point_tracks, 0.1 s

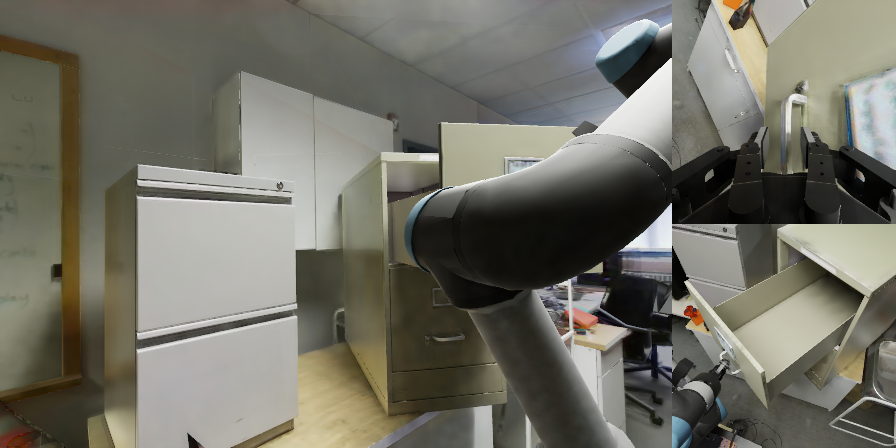R 395 -8 611, -58 70 43, -13 -60 79, 30. Camera 539, -2 -100 3
0: (606.8, 170.9, 0.560)
1: (556.0, 227.9, 0.591)
2: (538.8, 212.4, 0.630)

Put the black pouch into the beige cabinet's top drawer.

0: (618.2, 161.3, 0.552)
1: (574.1, 226.4, 0.567)
2: (541.3, 198.8, 0.638)
